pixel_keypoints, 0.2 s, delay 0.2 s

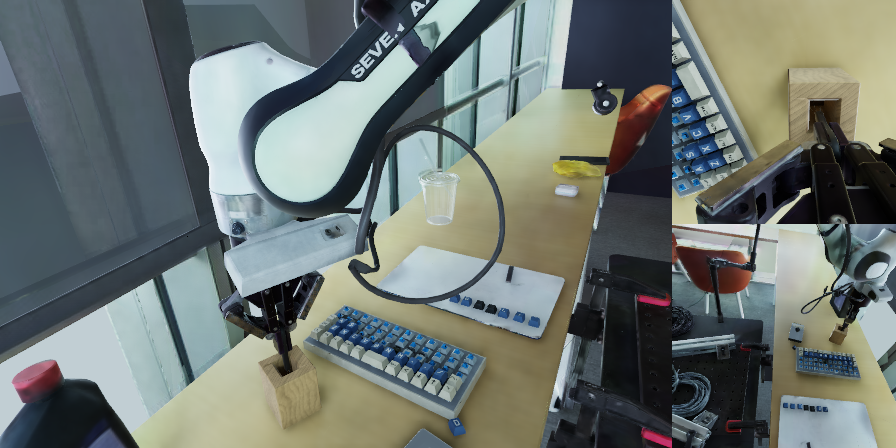R -69 150 521, 9 91 42, -85 29 -44, 8. Camera 450, -9 -91 -41

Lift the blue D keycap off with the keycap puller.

R432551496465661506428686484
